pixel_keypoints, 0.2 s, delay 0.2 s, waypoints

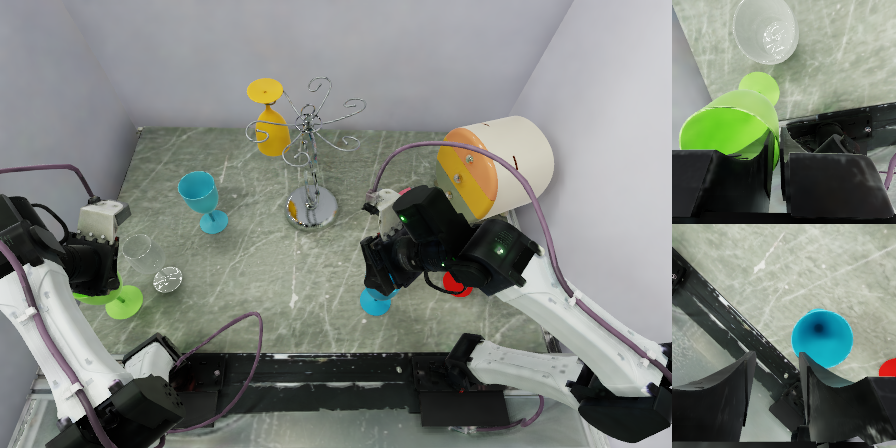R 76 89 662, -56 11 82, 70 -47 54, 43. L -412 104 664, 0 8 100, 98 20 -2, 6. Camera 854, 4 -52 -86

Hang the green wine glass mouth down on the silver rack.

R592577506525583491550561503 L260606495315593494305591496
